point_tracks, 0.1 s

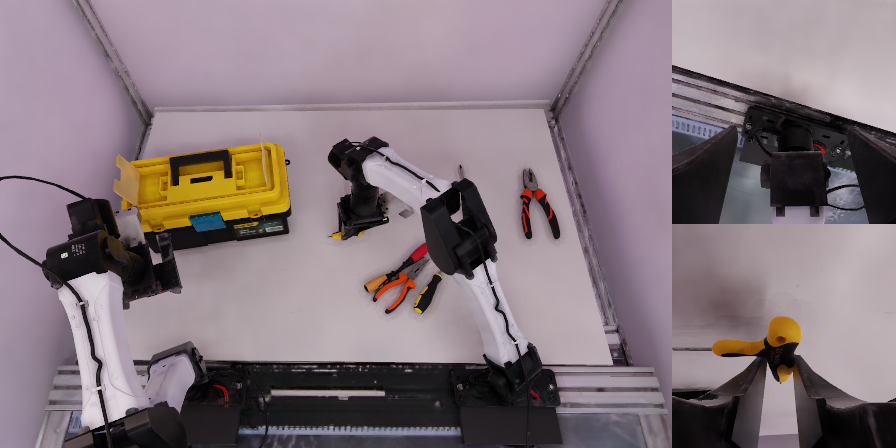R 23 17 1066, -2 58 82, 22 80 -56, 23. L -338 126 838, -7 19 98, 95 -28 12, 88. Camera 975, -3 -50 -87
0: (348.0, 199.3, 0.969)
1: (343.8, 224.1, 1.078)
2: (348.1, 238.9, 1.054)
10: (125.8, 289.7, 0.721)
11: (180.3, 284.6, 0.845)
12: (121.2, 301.9, 0.832)

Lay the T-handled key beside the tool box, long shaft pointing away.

0: (348.1, 206.7, 0.988)
1: (346.9, 235.3, 1.090)
2: (348.8, 242.1, 1.078)
10: (125.8, 289.6, 0.721)
11: (180.5, 284.4, 0.845)
12: (121.0, 301.8, 0.832)
